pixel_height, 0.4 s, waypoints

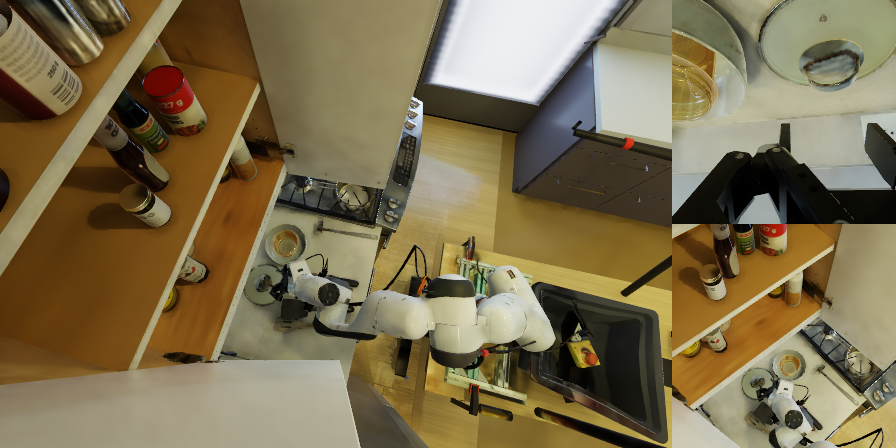R -231 1200 245, -62 73 29, -43 -1 -90, 57. Camera 1352, 0 93 36, 100 0 0

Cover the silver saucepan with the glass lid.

R269288133503536502520
